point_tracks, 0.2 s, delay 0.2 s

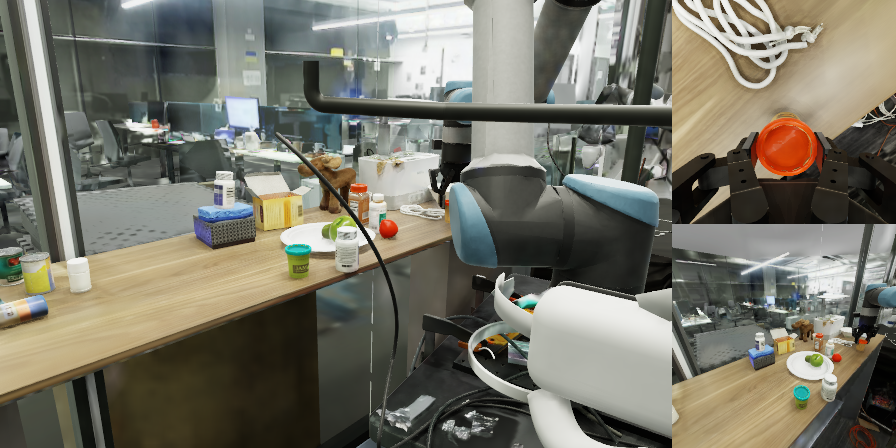R 306 -57 1239, 1 96 27, 100 -2 5, 48. Camera 343, 0 -96 -27
0: (456.4, 156.1, 1.207)
1: (440.7, 202.5, 1.238)
2: (466.3, 202.1, 1.241)

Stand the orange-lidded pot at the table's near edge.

0: (456.3, 158.7, 1.209)
1: (436.0, 205.0, 1.239)
2: (470.7, 204.4, 1.243)
